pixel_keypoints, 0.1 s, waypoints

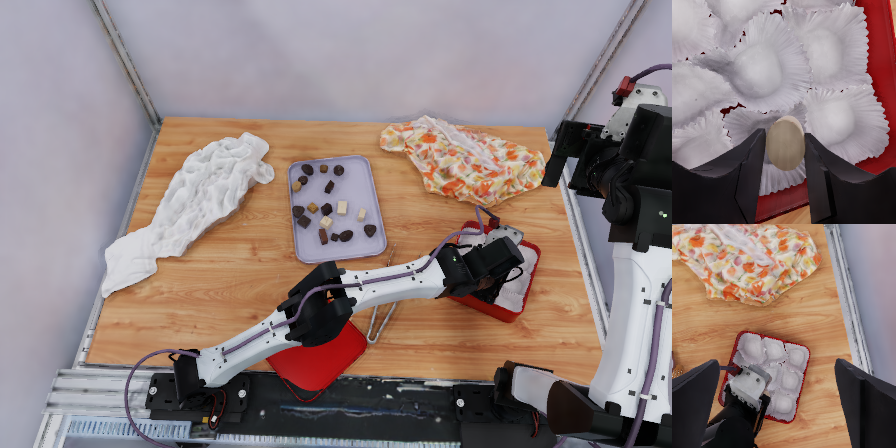R 390 -90 723, 17 -46 87, 98 17 -11, 86. L 333 136 997, 57 3 82, 73 44 -52, 26. Camera 976, -1 -52 -86

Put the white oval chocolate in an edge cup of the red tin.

R767462501709408500777423499 L630601510656600512642588506
